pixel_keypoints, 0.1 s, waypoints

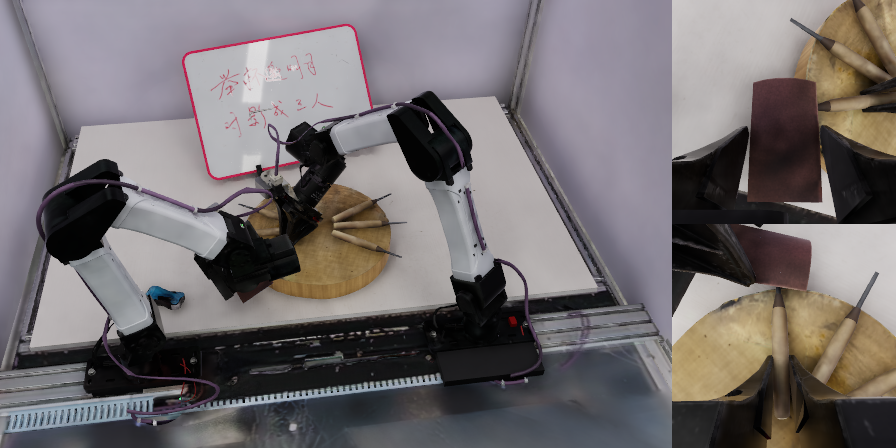R -102 33 1379, -62 78 8, -60 -53 59, 15. L -178 87 1314, -24 -14 96, 82 -56 13, 66. Camera 1041, 0 -72 -69

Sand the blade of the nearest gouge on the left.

R489466505461545513455536507 L414579497421549498393579498
